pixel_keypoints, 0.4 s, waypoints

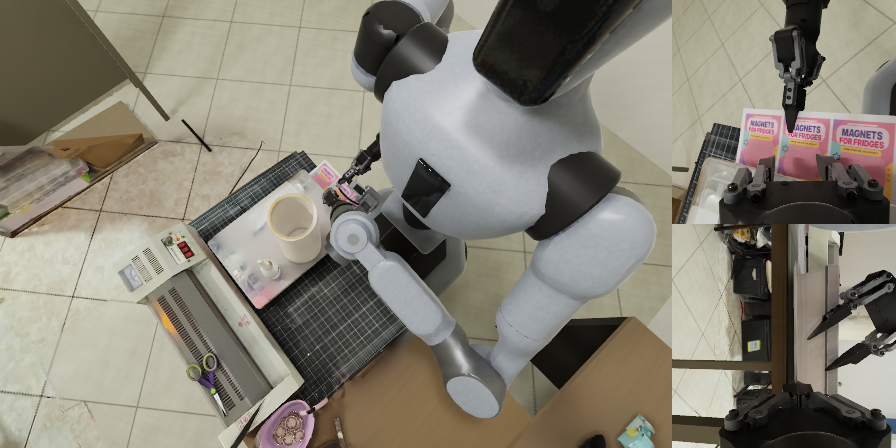R 10 -115 973, -74 67 -6, -10 -21 -97, 1. L 0 -75 928, -11 -33 94, 73 61 30, 45. Camera 904, 0 -30 -96

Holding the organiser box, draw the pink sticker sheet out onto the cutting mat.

R538393504508435500507433509 L506477501507468499492448502
